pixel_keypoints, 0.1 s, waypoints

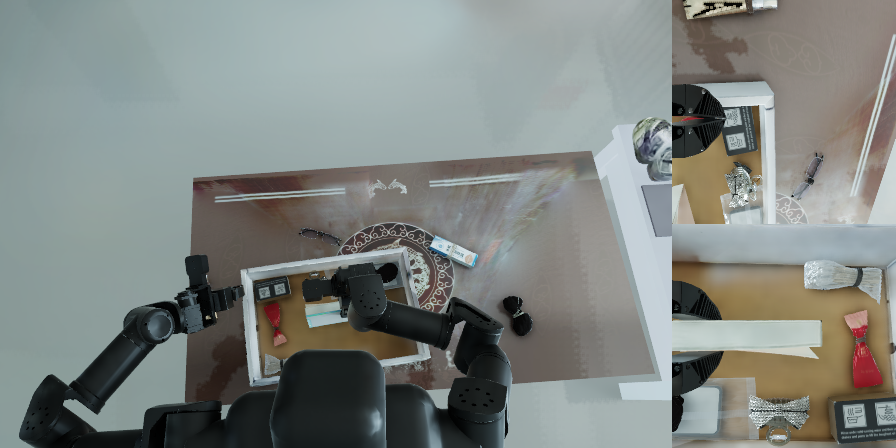R 22 235 1331, -10 49 87, -16 -87 47, 26. L -270 186 1322, 32 -7 95, 93 -16 -32, 0. Camera 1470, -1 -34 -94

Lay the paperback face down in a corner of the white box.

R527617493522649494521638486 L381612500407598500401600500
